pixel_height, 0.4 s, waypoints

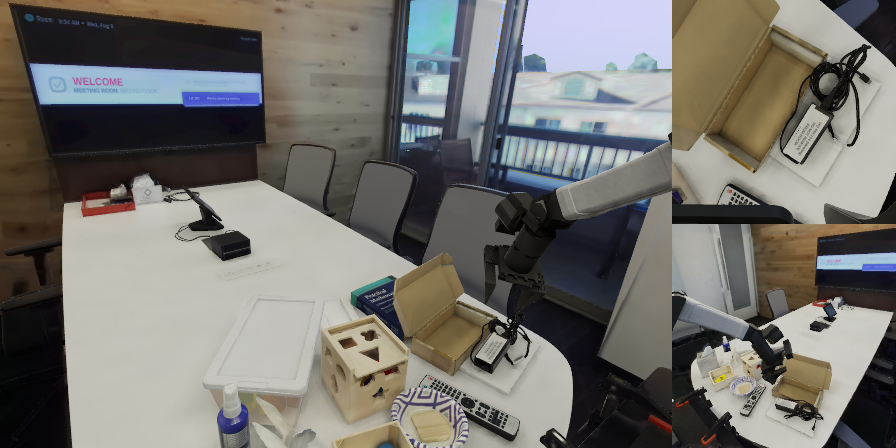R 376 427 673, -2 90 44, 97 12 -21, 66. Camera 640, 1 35 94, 100 -2 0

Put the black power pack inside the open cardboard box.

R500322138476546500499
